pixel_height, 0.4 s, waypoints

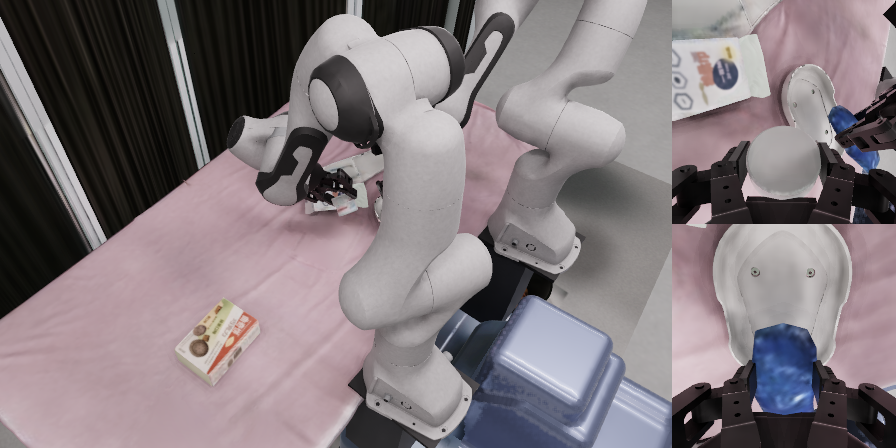R 179 1015 904, 15 91 -39, 94 0 35, 42. L 23 983 912, 65 74 16, 76 -63 -19, 51. Camera 1086, 1 76 64, 100 -1 0

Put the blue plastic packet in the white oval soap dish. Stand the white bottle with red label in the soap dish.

R406210068499501501460 L346195107537529502460
